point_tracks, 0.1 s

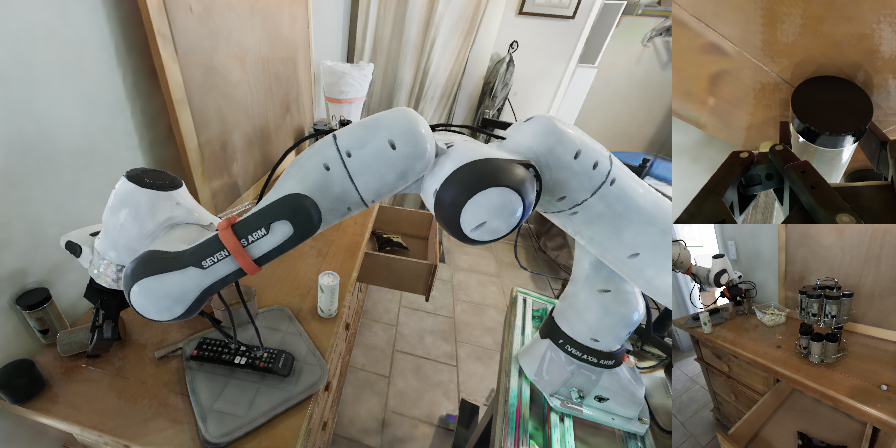R -424 202 574, -51 77 38, 42 61 -67, 53. Camera 515, 5 -84 -54
0: (113.1, 291.6, 0.529)
1: (97.6, 321.8, 0.599)
2: (94.6, 356.8, 0.550)

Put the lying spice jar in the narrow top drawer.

0: (111.6, 291.3, 0.528)
1: (95.0, 330.7, 0.584)
2: (93.6, 346.0, 0.563)
